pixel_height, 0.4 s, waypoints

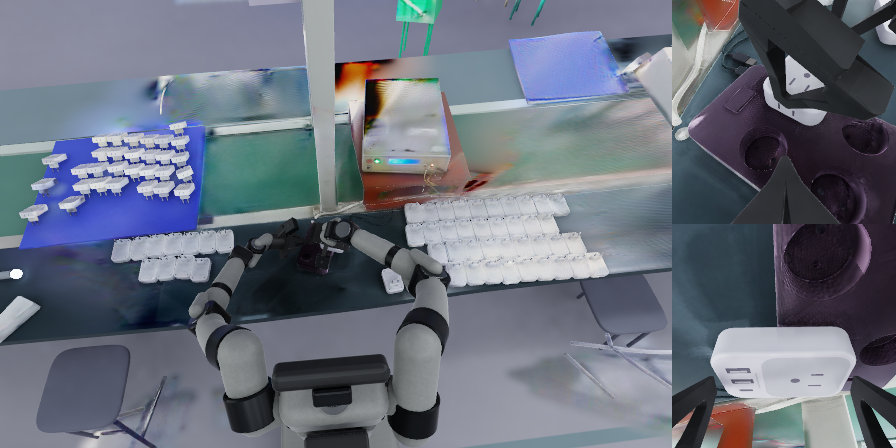R -35 1179 688, 9 93 36, -96 -1 27, 89. L -131 1190 686, 83 50 26, 29 0 -96, 0. Camera 1255, -2 84 54, 100 2 0

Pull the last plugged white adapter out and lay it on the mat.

R333241060500499500501 L305243057500500500500
